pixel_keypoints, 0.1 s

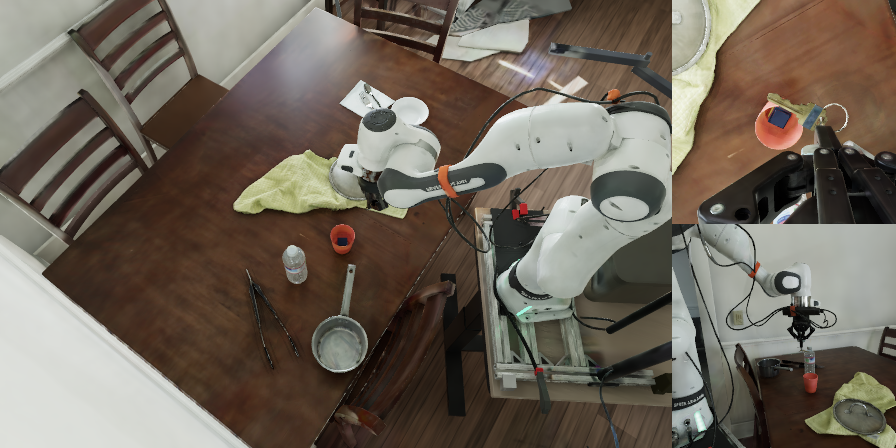R 94 -54 1254, 2 46 89, 45 79 -42, 1. Camera 1363, 0 -46 -89

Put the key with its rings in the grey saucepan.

R533483466529513468531519470
